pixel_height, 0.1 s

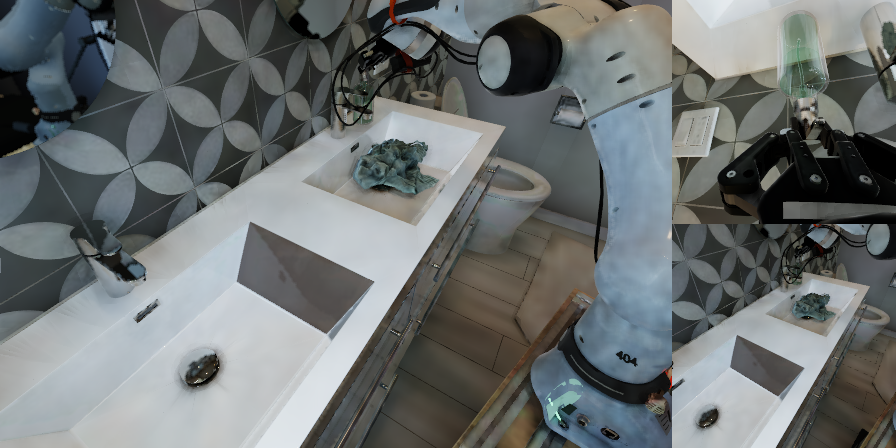R 91 340 1135, -45 70 55, -77 1 -64, 29. Camera 647, 0 65 76, 100 0 0

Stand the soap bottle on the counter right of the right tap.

R365071297499501500540
